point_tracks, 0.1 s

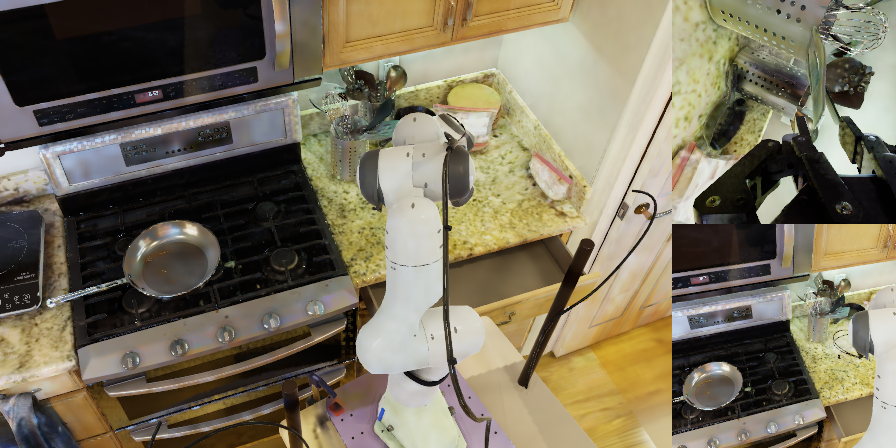R 193 -225 1907, -34 -45 82, -46 -69 -57, 31. Camera 1556, 0 -65 -76
0: (422.1, 161.0, 1.808)
1: (407.0, 152.0, 1.922)
2: (399.8, 138.4, 1.893)

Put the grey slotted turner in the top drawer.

0: (417.8, 159.2, 1.811)
1: (403.2, 149.7, 1.924)
2: (395.7, 136.3, 1.894)
